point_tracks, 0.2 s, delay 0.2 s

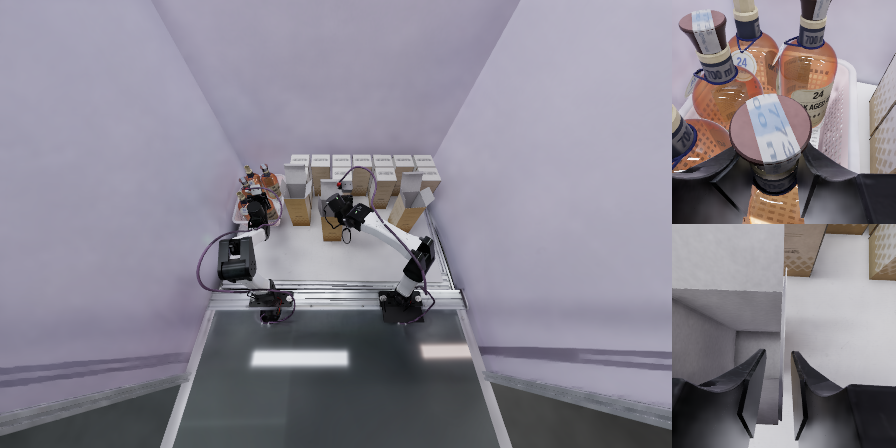R 30 -69 875, -2 -42 91, 100 0 2, 24. L -388 -141 971, -28 -81 51, 96 -23 15, 32. Camera 956, 1 -53 -85
0: (343.9, 219.5, 0.766)
1: (337.8, 209.1, 0.874)
2: (347.1, 209.1, 0.875)
10: (262.7, 215.0, 0.910)
11: (266.1, 195.7, 0.975)
12: (255.7, 197.8, 0.967)

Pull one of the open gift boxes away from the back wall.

0: (352.6, 215.0, 0.724)
1: (345.0, 205.2, 0.833)
2: (355.0, 205.0, 0.833)
10: (261.5, 212.4, 0.895)
11: (261.1, 192.1, 0.948)
12: (257.0, 193.0, 0.946)
